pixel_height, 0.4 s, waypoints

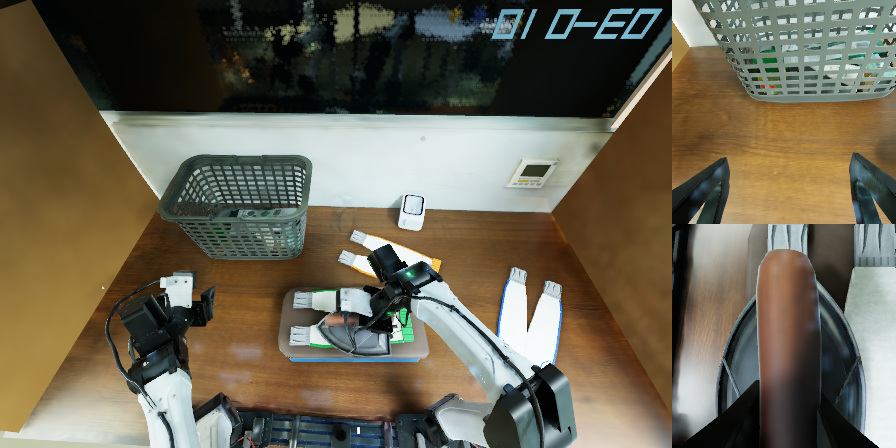R 44 693 271, -48 88 -2, 1 2 100, 29. L -358 645 332, -7 47 88, 100 9 3, 74. Camera 862, -1 76 65, 100 2 0

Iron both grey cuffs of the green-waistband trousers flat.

R358325138501499500471 L197291216500500500499
